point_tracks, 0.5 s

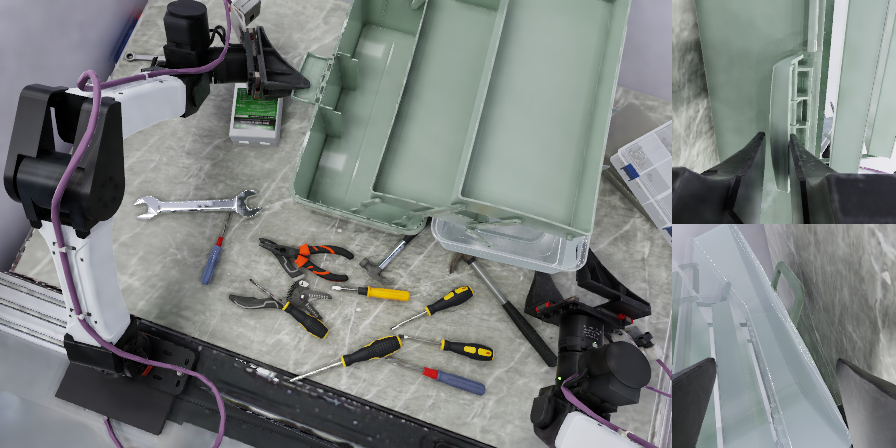R 362 62 686, 33 -80 50, -25 44 86, 88. L -60 -241 741, 96 -12 25, 23 -14 -96, 17. Camera 763, 1 -21 -98
0: (559.0, 333.5, 0.626)
1: (590.7, 250.0, 0.639)
2: (541.9, 274.7, 0.733)
10: (229.0, 85.8, 0.711)
11: (302.6, 77.9, 0.723)
12: (299.2, 87.7, 0.759)

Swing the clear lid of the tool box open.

0: (559.2, 330.7, 0.628)
1: (593.0, 247.7, 0.637)
2: (538.8, 268.3, 0.731)
10: (229.7, 84.9, 0.709)
11: (302.6, 79.9, 0.729)
12: (300.8, 85.2, 0.749)
